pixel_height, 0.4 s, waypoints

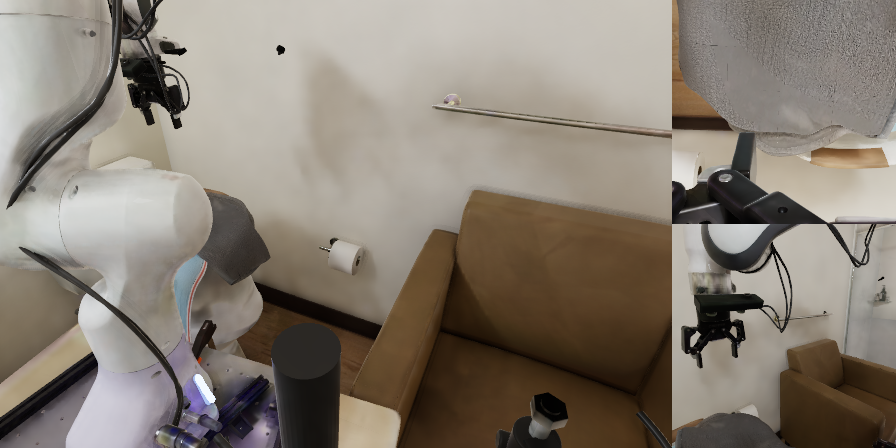R -438 305 966, 5 100 3, -91 3 41, 88. Camera 571, 0 53 85, 100 0 0

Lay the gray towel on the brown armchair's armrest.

R139150193497508506500
